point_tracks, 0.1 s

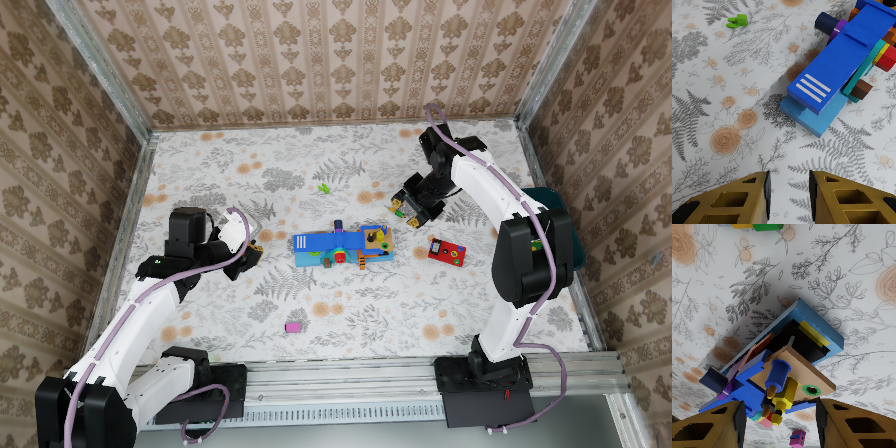R 159 -24 935, -37 44 82, 66 74 -10, 38. L -179 50 885, 56 -12 82, 69 62 -38, 21. Camera 939, -2 -49 -87
0: (434.4, 187.3, 0.837)
1: (396.3, 204.7, 0.938)
2: (413.1, 223.1, 0.932)
10: (209.8, 257.2, 0.786)
11: (260.1, 252.8, 0.877)
12: (248.7, 240.9, 0.892)

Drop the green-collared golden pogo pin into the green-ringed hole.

0: (435.0, 186.9, 0.844)
1: (398.0, 202.4, 0.948)
2: (417.5, 217.0, 0.950)
10: (209.8, 257.1, 0.786)
11: (260.0, 252.7, 0.877)
12: (248.8, 241.1, 0.892)
